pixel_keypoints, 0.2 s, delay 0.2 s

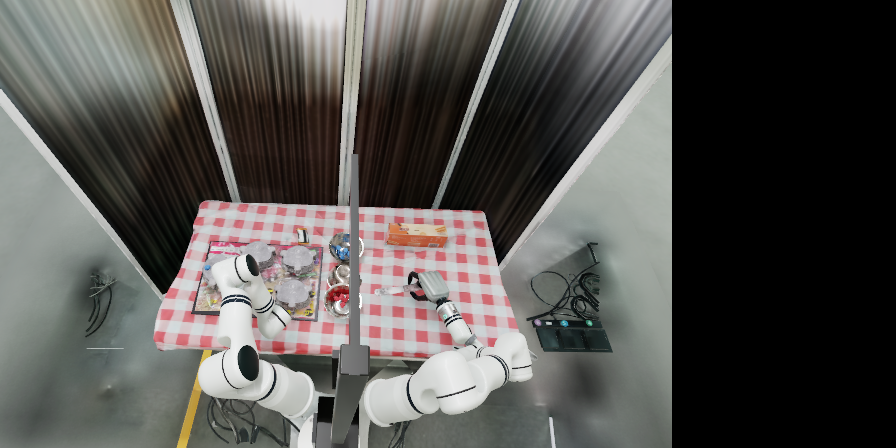R 258 223 1396, -75 26 61, -19 -96 19, 24, tips -22 100 109, -39 121 136, -35 88 77, -47 85 61, -66 89 51. L -306 232 1389, 24 29 93, -71 -59 37, 93, tips 9 76 135, 22 155 141, 29 86 94, 42 85 73, 60 88 60. Camera 1352, 2 -56 -83

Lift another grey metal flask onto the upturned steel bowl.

R605587500574600502573591498t500500500i500499500 L395592498404587495420612502i500500500
